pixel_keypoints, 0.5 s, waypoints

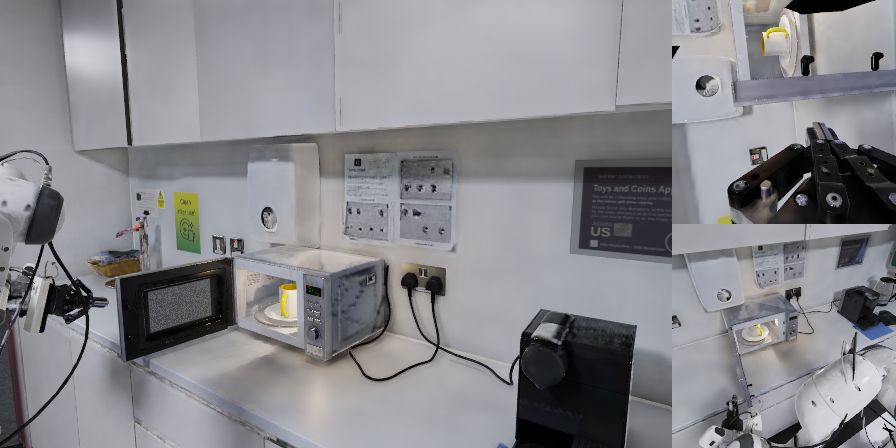R -646 218 1200, 77 17 61, -22 98 0, 1. Camera 551, -1 -99 -13

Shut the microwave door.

R244619493293621493292626493
